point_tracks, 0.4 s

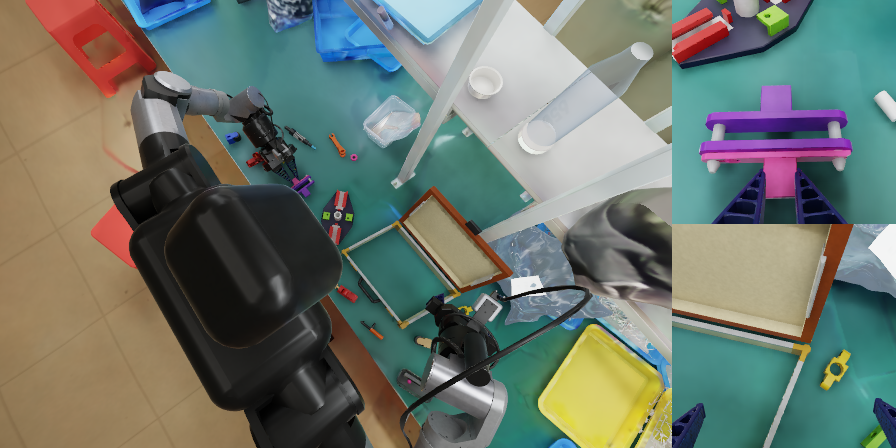R 307 209 773, 37 -27 89, 80 58 -15, 103. L -141 -150 1073, 51 75 42, -78 61 -14, 19. Camera 1044, 0 -23 -97
0: (459.9, 337.9, 0.666)
1: (439.6, 293.5, 0.782)
2: (482.6, 324.9, 0.764)
10: (273.6, 150.3, 1.022)
11: (290.0, 183.5, 1.070)
12: (299.2, 176.6, 1.076)

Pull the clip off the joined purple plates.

10: (272.0, 146.6, 0.991)
11: (291.4, 179.2, 1.040)
12: (296.2, 175.6, 1.043)
